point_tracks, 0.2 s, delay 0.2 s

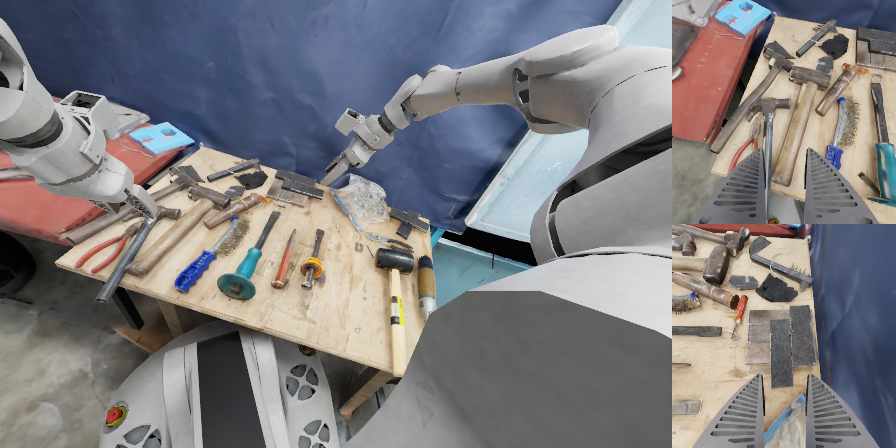R -26 -152 849, -64 43 64, 20 -70 68, 56. L -387 -27 517, -23 34 91, 97 13 19, 55. Base. Head -27 47. Camera 577, 23 -69 -68
0: (353.5, 152.6, 0.773)
1: (324.7, 182.9, 0.823)
2: (330.2, 168.8, 0.875)
10: (96.3, 179.2, 0.407)
11: (154.5, 212.5, 0.524)
12: (110.8, 206.9, 0.510)
base: (0.000, 0.000, 0.000)
head: (-0.478, 0.826)

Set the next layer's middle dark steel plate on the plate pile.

0: (350.9, 156.1, 0.779)
1: (322.4, 186.2, 0.828)
2: (328.0, 171.8, 0.882)
10: (96.5, 179.2, 0.407)
11: (154.8, 212.6, 0.524)
12: (110.7, 206.9, 0.509)
